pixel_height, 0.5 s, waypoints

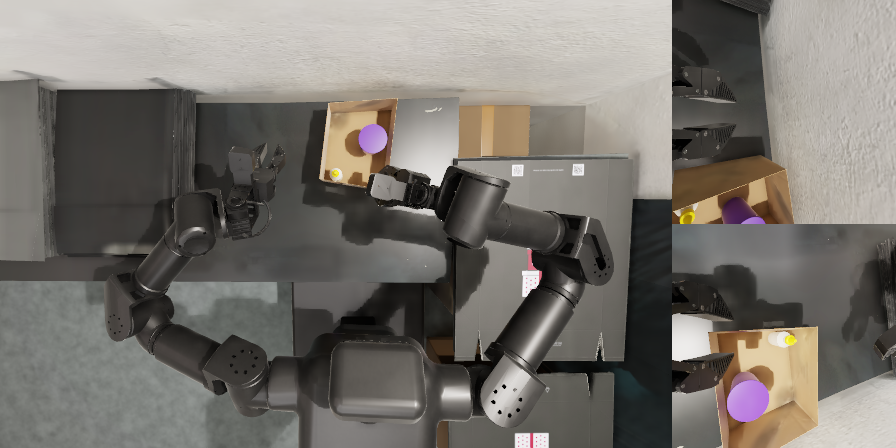R 84 956 27, -37 92 9, 21 -1 98, 43. L -198 946 115, 7 79 61, 99 0 -12, 28. Camera 1149, -3 100 -8, 100 3 0

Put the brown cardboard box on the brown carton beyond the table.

R376187192498495496499 L271151202500500500502
